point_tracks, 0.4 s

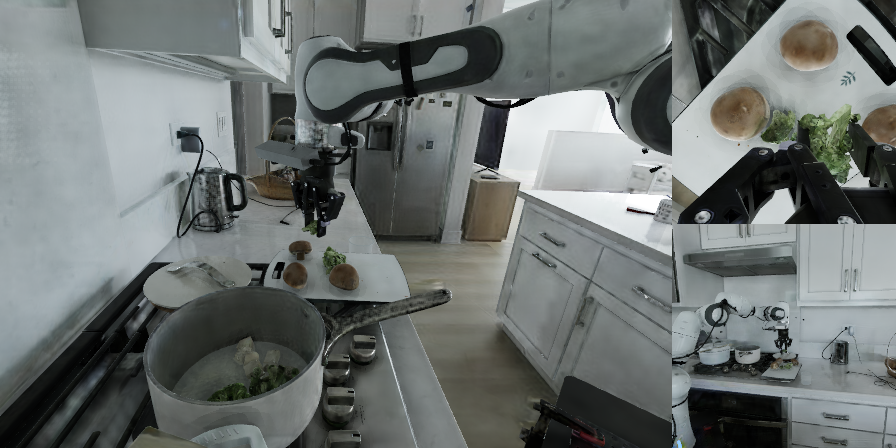R -44 9 679, -5 93 36, -70 -29 65, 32. Camera 408, 5 -93 -35
0: (316.9, 171.1, 0.637)
1: (323.5, 231.9, 0.662)
2: (307.2, 224.5, 0.696)

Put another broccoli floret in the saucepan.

0: (314.4, 170.2, 0.640)
1: (318.3, 229.3, 0.671)
2: (308.3, 225.0, 0.693)
